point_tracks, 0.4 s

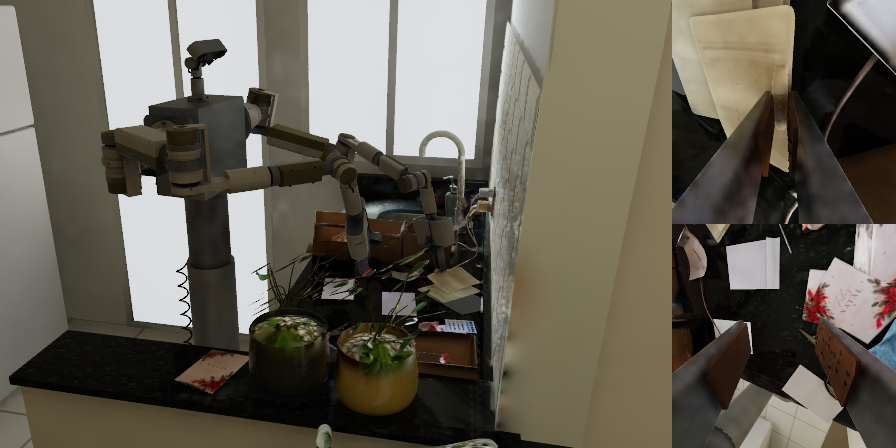R 76 102 1650, 17 73 66, -4 67 -74, 49. L 342 141 2004, 21 96 19, -55 -5 83, 9. Camera 872, 0 -94 -34
0: (357.6, 229.4, 1.571)
1: (364.1, 252.8, 1.676)
2: (364.1, 271.2, 1.625)
10: (434.2, 232.1, 1.981)
11: (437.8, 266.9, 2.016)
12: (443.8, 267.8, 1.992)

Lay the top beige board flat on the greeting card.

0: (357.6, 229.5, 1.571)
1: (364.1, 252.7, 1.676)
2: (364.1, 271.4, 1.625)
10: (434.2, 225.4, 1.972)
11: (438.7, 260.6, 2.003)
12: (442.9, 261.1, 1.986)
